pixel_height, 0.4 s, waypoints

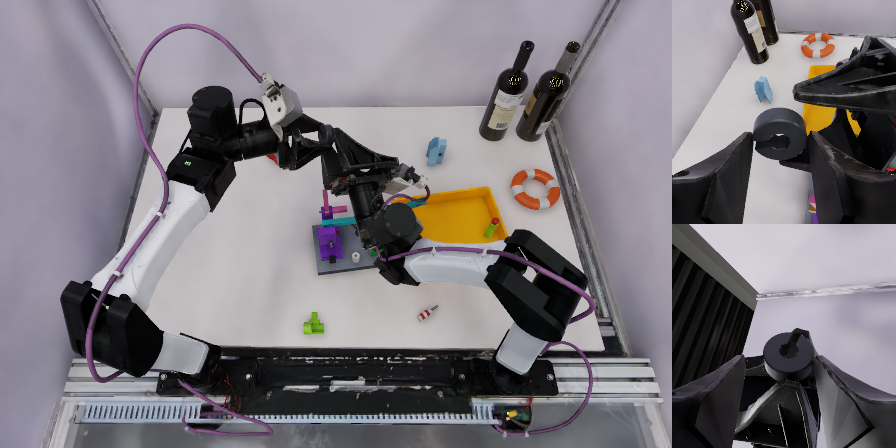R -19 607 507, -22 -36 91, -45 86 23, 53. L -40 602 516, 94 10 34, 31 18 -93, 37. Camera 970, -2 87 49, 100 3 0

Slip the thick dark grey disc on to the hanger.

R329138363501498497501 L322136368500500500463
